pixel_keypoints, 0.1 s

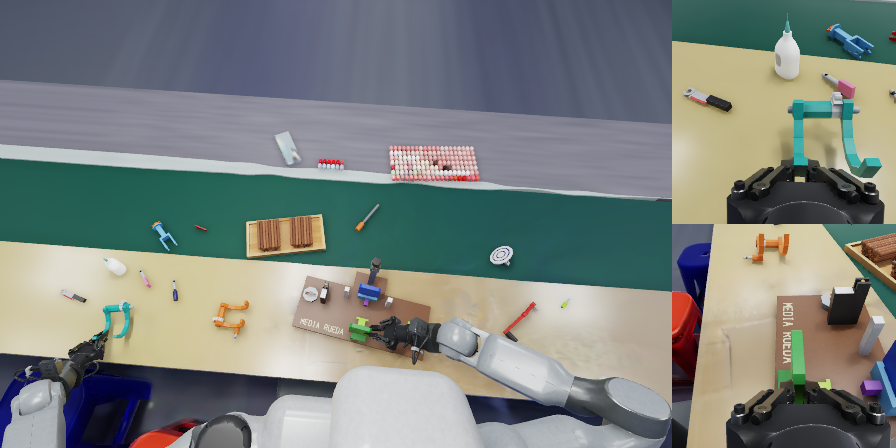R 93 329 1151, -69 15 71, 25 -86 43, 12. L -716 337 1165, -5 -34 94, 100 -9 2, 12. Camera 1256, 1 -45 -90

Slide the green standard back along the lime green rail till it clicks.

R562663500529665502531655498 L253683480281645481275645482
